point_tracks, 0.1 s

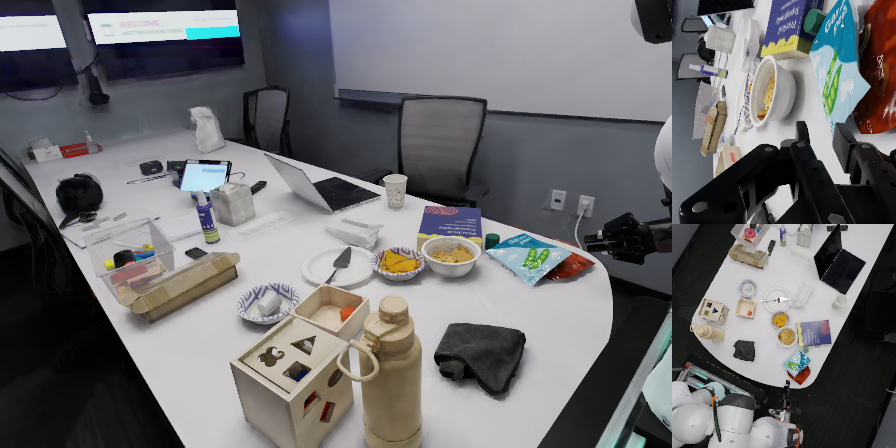R 596 45 890, -75 15 65, 51 76 40, 26. Camera 592, -9 -90 -43
0: (658.7, 236.6, 0.813)
1: (589.7, 236.2, 0.881)
2: (594.3, 250.6, 0.900)

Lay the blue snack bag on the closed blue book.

0: (655.8, 242.2, 0.844)
1: (589.4, 238.6, 0.913)
2: (593.2, 252.9, 0.933)
